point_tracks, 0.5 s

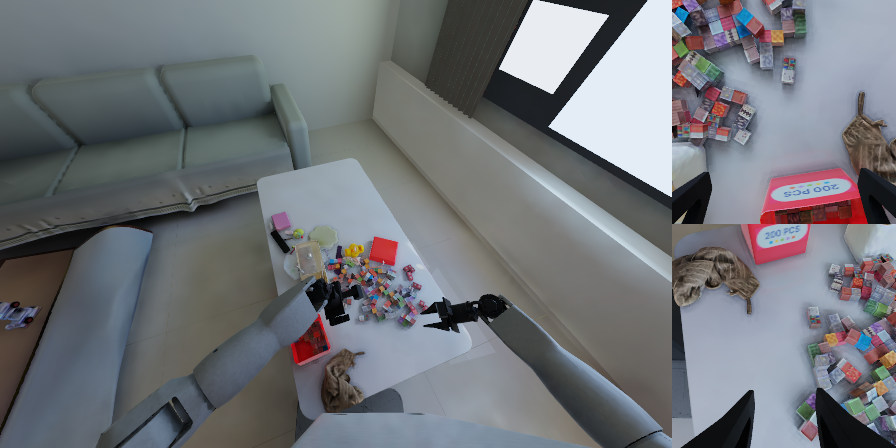R 313 334 784, -76 39 51, -2 -81 59, 37. L 20 298 810, 37 50 79, 21 78 -59, 89. Base. Camera 1059, -1 -61 -80
0: (461.5, 313.0, 0.723)
1: (427.6, 328.4, 0.768)
2: (423.4, 311.1, 0.801)
10: (328.4, 298.6, 0.716)
11: (345.1, 322.1, 0.778)
12: (338.2, 291.9, 0.843)
base: (0.000, 0.000, 0.000)

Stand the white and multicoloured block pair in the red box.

0: (460.1, 314.6, 0.726)
1: (427.8, 332.3, 0.766)
2: (422.3, 314.9, 0.800)
10: (327.8, 295.9, 0.716)
11: (344.7, 319.3, 0.779)
12: (337.6, 289.3, 0.843)
